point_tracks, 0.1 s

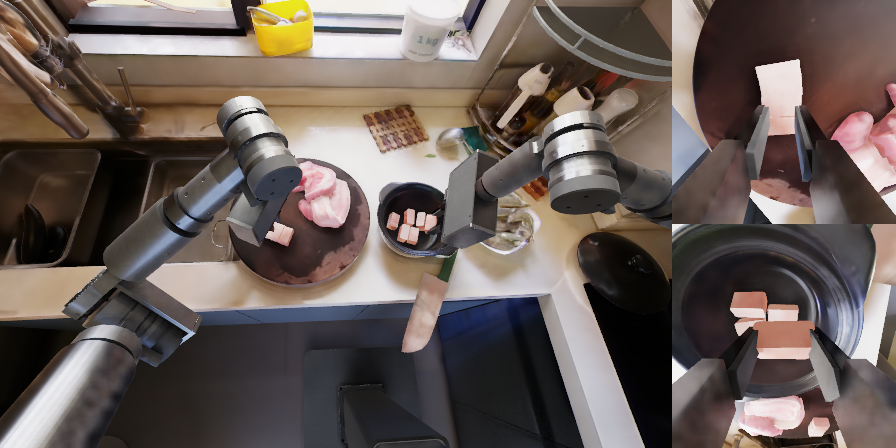R 210 -3 604, -22 34 92, -26 88 -39, 31. L -133 -3 598, -10 38 92, 38 -84 38, 17. Camera 654, 5 -40 -92
0: (471.8, 199.0, 0.494)
1: (436.4, 212.3, 0.614)
2: (433.3, 233.6, 0.594)
10: (265.4, 195.7, 0.487)
11: (277.0, 215.1, 0.605)
12: (268.9, 229.8, 0.591)

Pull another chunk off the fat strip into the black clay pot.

0: (468.5, 203.0, 0.506)
1: (434.3, 215.6, 0.625)
2: (431.3, 236.1, 0.606)
10: (265.4, 195.8, 0.487)
11: (276.9, 215.3, 0.605)
12: (269.0, 229.7, 0.591)
